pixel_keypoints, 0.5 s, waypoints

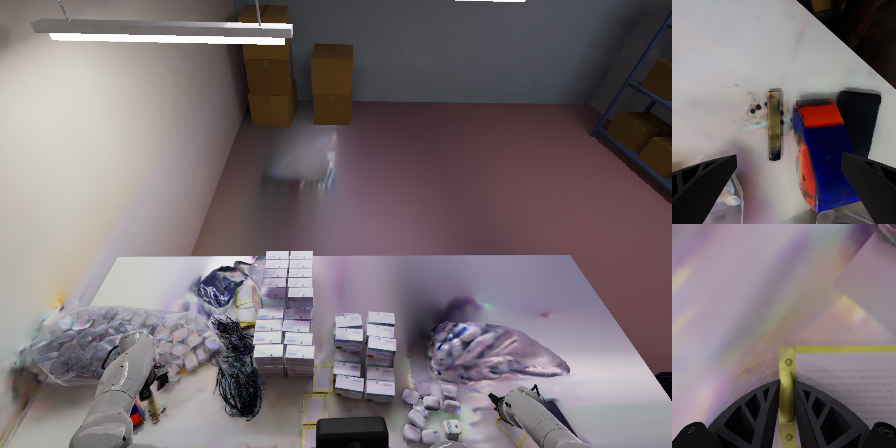R 605 700 1169, 17 56 81, 66 54 -52, 9. L -636 563 1060, -25 78 57, -79 17 -59, 89. Camera 1320, 3 -71 -71

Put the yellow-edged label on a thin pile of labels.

R686778447674779450679786454 L306725500288766497330741503
